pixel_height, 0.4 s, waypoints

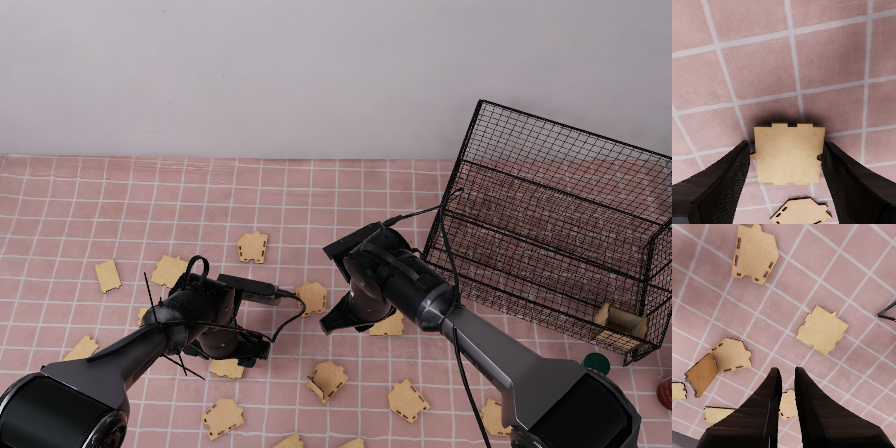R 47 831 288, -1 100 2, 86 0 50, 12. L -164 921 259, -2 100 -5, 98 1 -21, 57. Camera 939, 0 88 47, 100 -1 0

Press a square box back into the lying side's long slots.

R365318108500500500499 L228344032506500499489
